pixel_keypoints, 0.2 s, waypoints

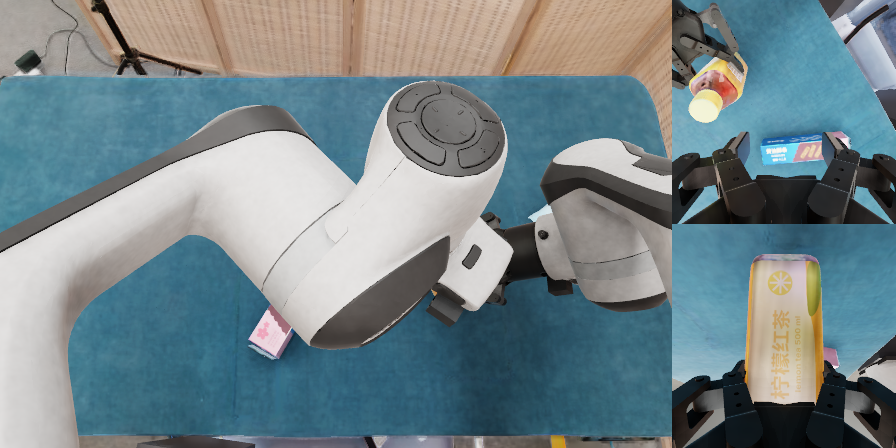R 171 67 745, -72 23 65, -7 92 -39, 49. L 64 62 577, 0 36 93, -58 76 -29, 64. Camera 855, 0 -37 -93

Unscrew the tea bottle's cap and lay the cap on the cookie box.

R704572514621571482622599503 L602520498565608500600536495
